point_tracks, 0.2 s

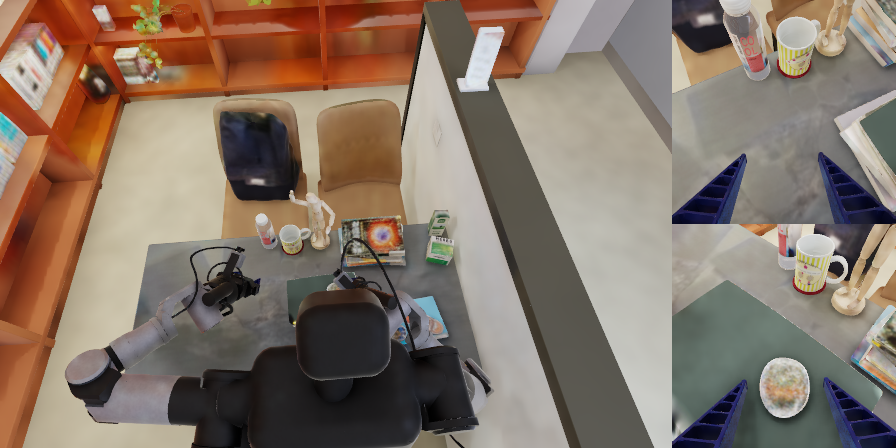R 1 215 1245, -59 -12 80, 65 -67 37, 71. L -281 170 1225, 24 -17 96, 94 29 -18, 68. Camera 1336, -2 -50 -86
0: (359.4, 299.7, 1.149)
1: (327.2, 299.6, 1.228)
2: (345.0, 279.4, 1.262)
10: (230.5, 288.8, 1.111)
11: (261.5, 280.6, 1.217)
12: (237.3, 272.1, 1.234)

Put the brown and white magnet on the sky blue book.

0: (359.5, 301.8, 1.159)
1: (331.2, 296.9, 1.245)
2: (341.6, 285.3, 1.265)
10: (230.5, 288.7, 1.111)
11: (261.4, 280.6, 1.217)
12: (237.3, 272.1, 1.234)
